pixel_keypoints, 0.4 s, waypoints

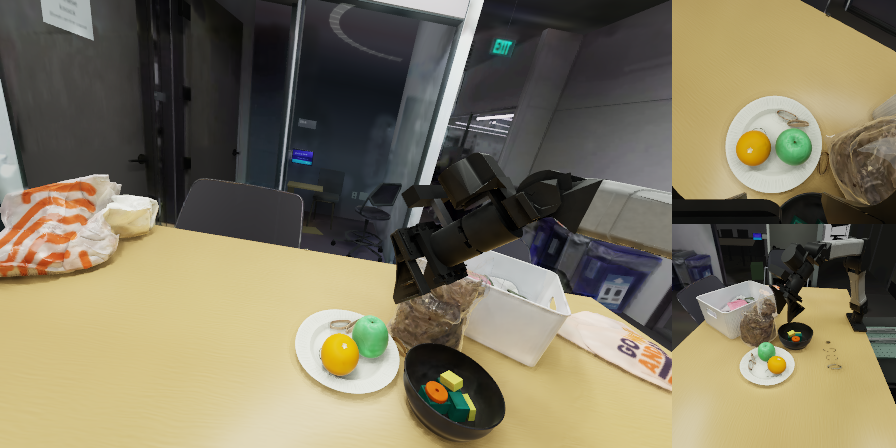R 134 119 470, -53 46 71, 77 -9 63, 74. Camera 451, 17 -93 -33

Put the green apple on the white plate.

done
